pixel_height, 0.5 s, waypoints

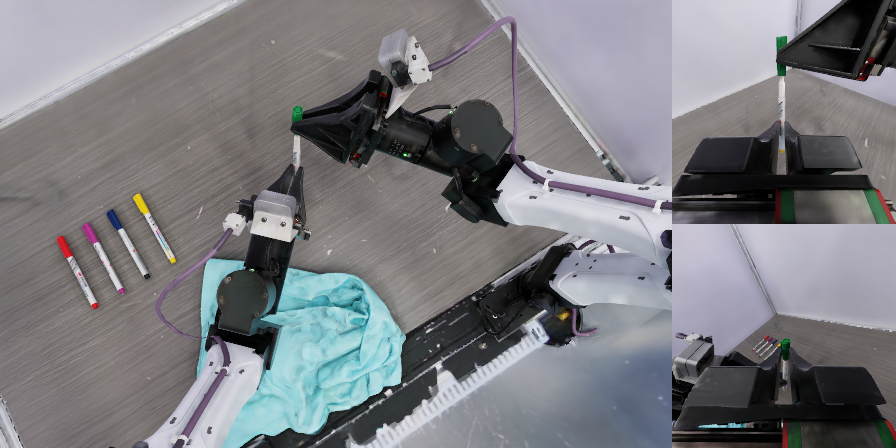R -38 504 227, -94 -17 29, 22 35 91, 13. L -58 587 185, 23 -8 97, 97 0 -23, 9. Camera 752, 0 98 19, 100 0 0

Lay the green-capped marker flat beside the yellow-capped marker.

R304125243500500500487 L293172168501500500491
